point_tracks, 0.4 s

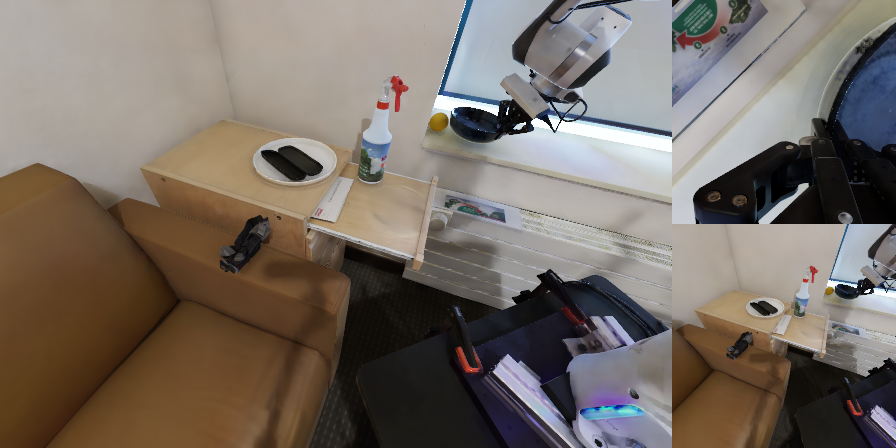R 518 -285 858, -20 44 88, -38 -86 34, 8. Camera 488, 6 -70 -71
0: (529.6, 103.3, 0.753)
1: (500.9, 137.8, 0.854)
2: (495.8, 131.3, 0.863)

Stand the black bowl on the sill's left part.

0: (549.0, 104.8, 0.741)
1: (517.0, 138.9, 0.842)
2: (513.0, 134.1, 0.849)
